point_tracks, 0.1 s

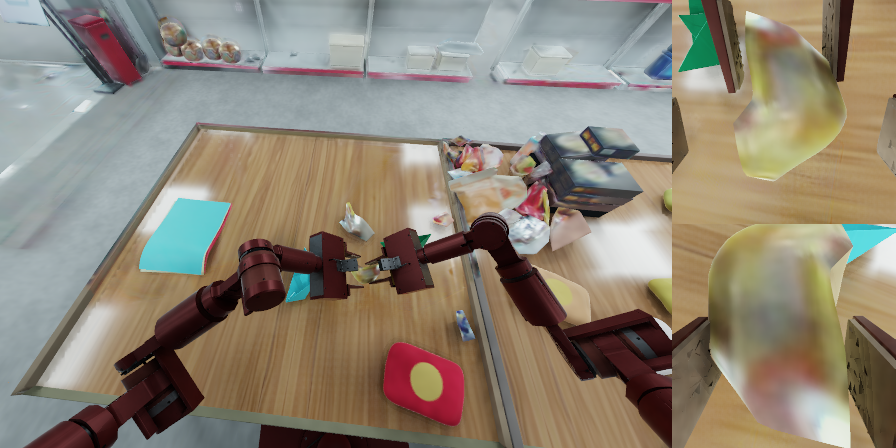R 100 131 615, -69 39 62, -16 -90 40, 44. L 51 123 590, 66 26 70, 5 92 -39, 70. Base. Head 0 58. Camera 744, 1 -53 -85
0: (413.1, 259.4, 0.542)
1: (376.0, 284.5, 0.603)
2: (370.7, 260.9, 0.628)
10: (323.0, 265.7, 0.505)
11: (357.4, 289.6, 0.572)
12: (354.3, 254.6, 0.607)
base: (0.000, 0.000, 0.000)
head: (0.000, 1.013)

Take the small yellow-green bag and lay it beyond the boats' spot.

0: (413.0, 257.2, 0.533)
1: (375.2, 282.3, 0.595)
2: (370.1, 259.2, 0.619)
10: (323.0, 265.7, 0.505)
11: (357.3, 289.3, 0.572)
12: (354.3, 254.9, 0.607)
head: (0.000, 1.012)
